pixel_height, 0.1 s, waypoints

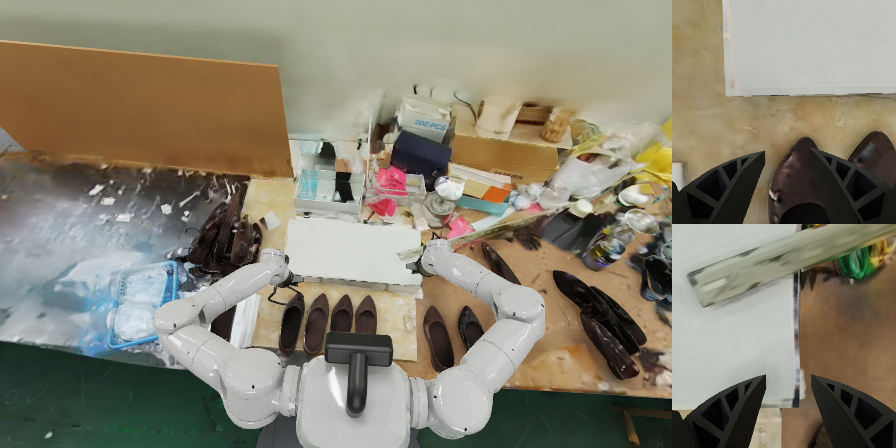R 342 1237 556, 2 97 23, 100 -1 -7, 36. L -169 1248 519, 10 98 19, 99 -8 -11, 43. Camera 1347, 1 84 53, 100 -1 0

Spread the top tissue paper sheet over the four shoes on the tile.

R422274110500500500501 L285267135510497500501
